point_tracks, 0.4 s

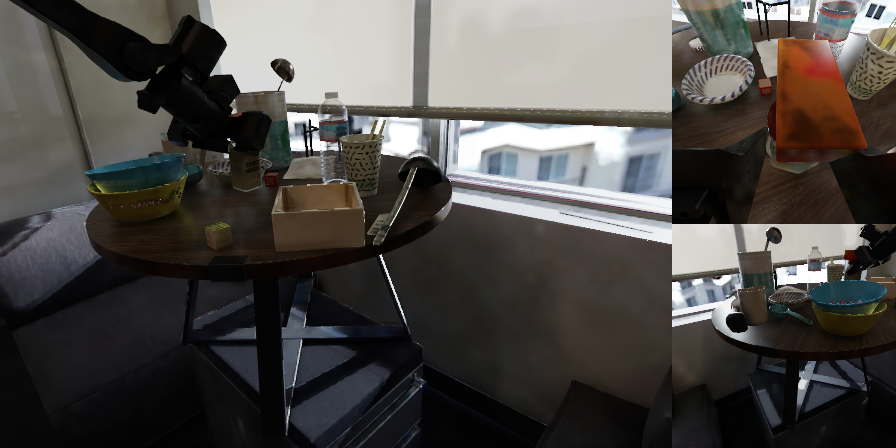R -171 -133 720, 35 32 88, 91 12 -41, 44. Camera 253, -5 -93 -38
0: (198.1, 113.3, 0.614)
1: (227.6, 149.6, 0.733)
2: (256.2, 151.4, 0.707)

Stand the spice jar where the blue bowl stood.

0: (202.0, 141.8, 0.613)
1: (233.1, 174.1, 0.730)
2: (256.8, 176.2, 0.708)
